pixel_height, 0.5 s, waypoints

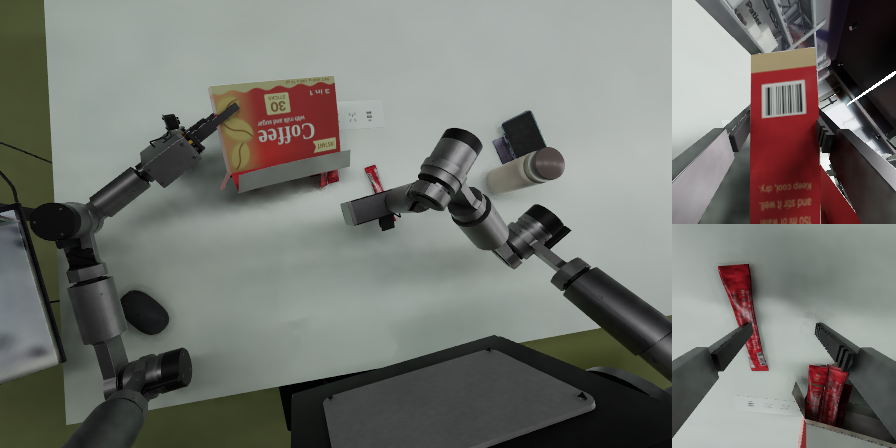R 168 689 110, -2 99 11, -95 1 -30, 65. L -123 577 266, 73 3 69, 41 -82 -40, 45. Base. Camera 723, 13 99 9, 99 -13 0

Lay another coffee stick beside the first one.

R335196041524497509501 L228109146500500500494 B500500500
